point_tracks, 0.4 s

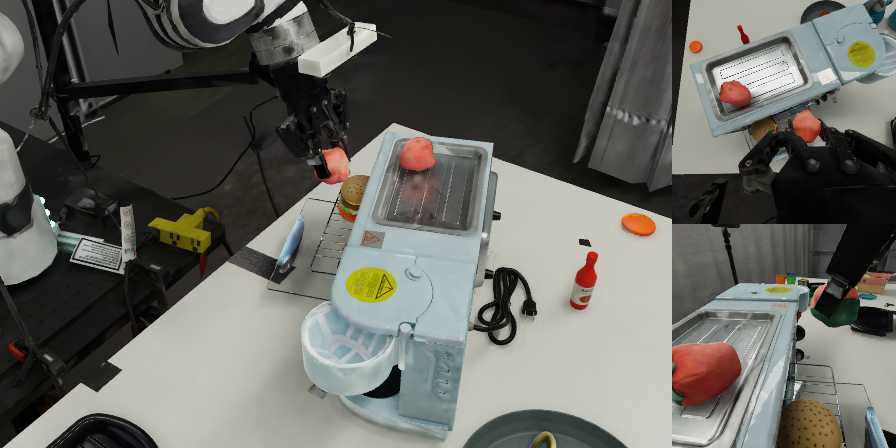R -4 -88 1075, 35 86 37, -57 51 -64, 44. Camera 860, -1 -78 -63
0: (302.9, 87.8, 1.031)
1: (345.6, 153.8, 1.096)
2: (320.3, 174.0, 1.055)

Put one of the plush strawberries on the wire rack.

0: (308.4, 150.9, 1.088)
1: (342.9, 215.5, 1.141)
2: (334.2, 224.0, 1.125)
